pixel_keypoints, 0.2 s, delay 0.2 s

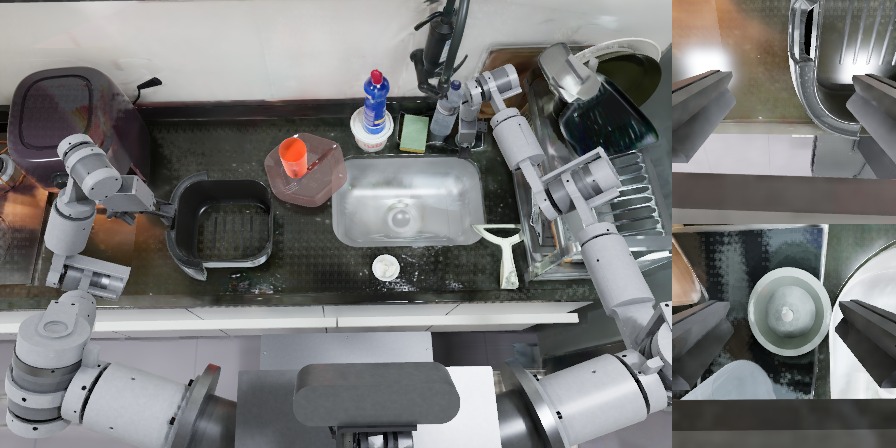R 370 -244 1431, 19 13 97, -7 99 -12, 71. L -435 -8 1165, 1 34 94, 100 -1 -1, 74. Camera 1298, 0 -34 -94

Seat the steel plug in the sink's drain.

R630354500628359499626390501 L296466500336495500297495500
